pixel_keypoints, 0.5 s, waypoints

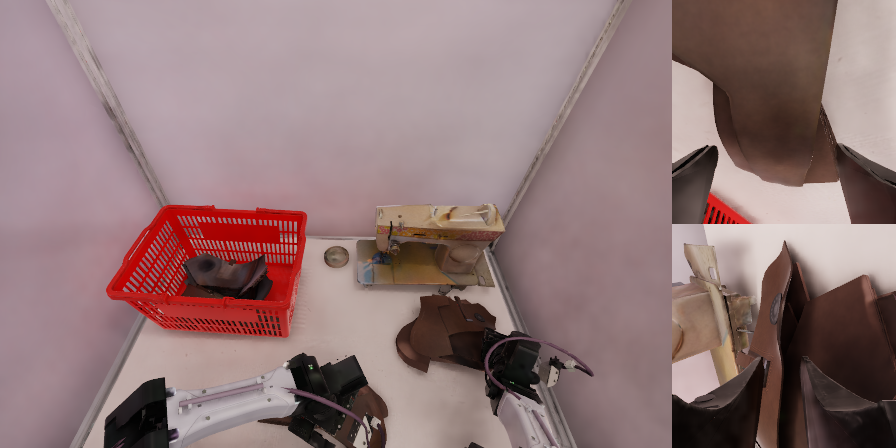R 406 298 829, 43 -11 90, -9 98 17, 25. L -40 422 718, 16 68 71, -46 69 -56, 84. Camera 878, 0 -71 -71

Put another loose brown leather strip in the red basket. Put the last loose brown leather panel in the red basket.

R654701499655654499651681500 L470747518470811508494739513
